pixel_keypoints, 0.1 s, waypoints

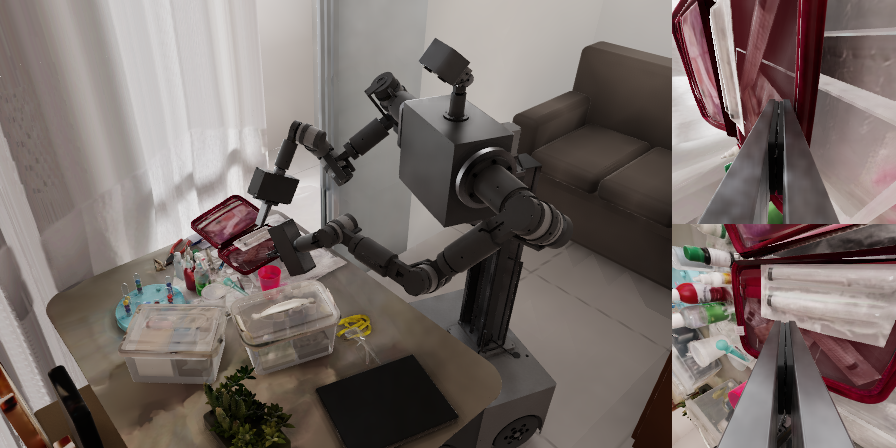R -233 -9 1791, -37 91 17, 59 10 80, 0. L -195 90 1760, -57 18 80, 43 90 10, 0. Camera 1120, 0 -83 -56

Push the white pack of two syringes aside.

R433448511417500511421501511 L456534501438550501435541501
